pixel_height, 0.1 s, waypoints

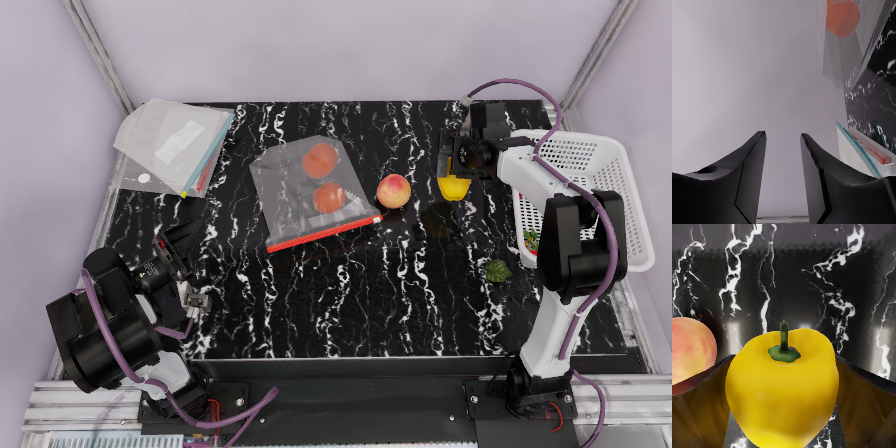R 267 849 646, -12 78 62, 99 13 4, 72. L -263 789 460, 79 1 61, -10 99 11, 30. Camera 941, 0 86 51, 100 0 0

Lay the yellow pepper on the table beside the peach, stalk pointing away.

R443183034497491499474 L199228152500501501501
